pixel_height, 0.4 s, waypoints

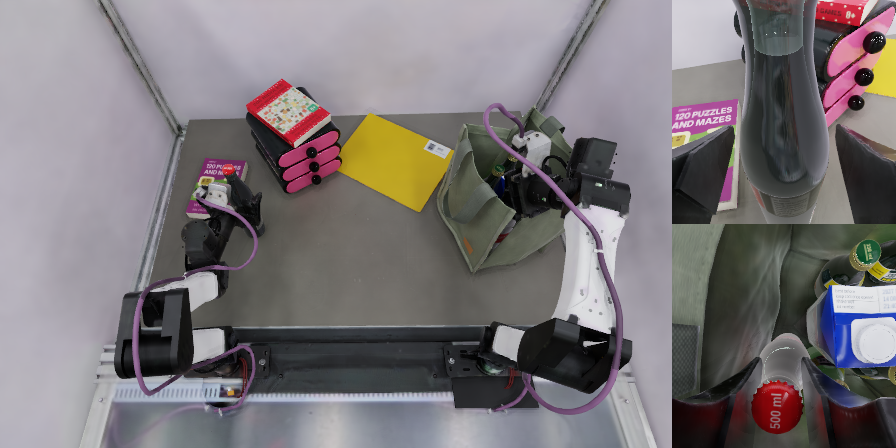R 341 716 455, -35 70 62, 89 4 46, 33. L -260 786 541, 25 -7 97, 97 2 -24, 79. Camera 959, -3 87 49, 100 4 0

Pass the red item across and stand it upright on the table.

R530176342516497506467 L230207205490506500501
